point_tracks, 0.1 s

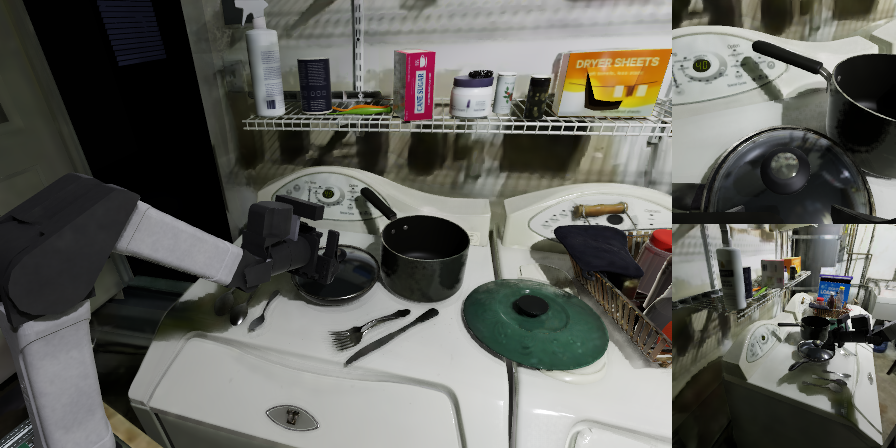R -31 84 758, 52 -10 85, 84 25 -48, 74. Camera 542, -5 -86 -50
0: (284.5, 276.7, 0.656)
1: (303.2, 257.3, 0.781)
2: (340.0, 271.2, 0.736)

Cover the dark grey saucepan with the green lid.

0: (279.9, 276.3, 0.645)
1: (299.3, 255.6, 0.769)
2: (336.7, 269.2, 0.725)
